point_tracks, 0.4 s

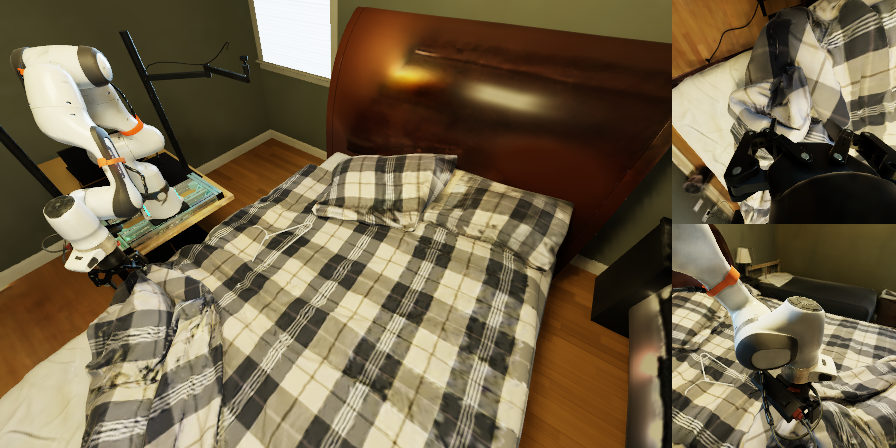R -696 193 952, 2 69 72, 81 -43 39, 85. Camera 1053, 0 -70 -72
0: (110.5, 259.4, 0.866)
1: (114.3, 288.6, 0.932)
2: (148.1, 273.0, 0.973)

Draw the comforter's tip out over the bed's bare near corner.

0: (120.9, 272.1, 0.903)
1: (122.9, 299.0, 0.969)
2: (155.5, 284.1, 1.010)
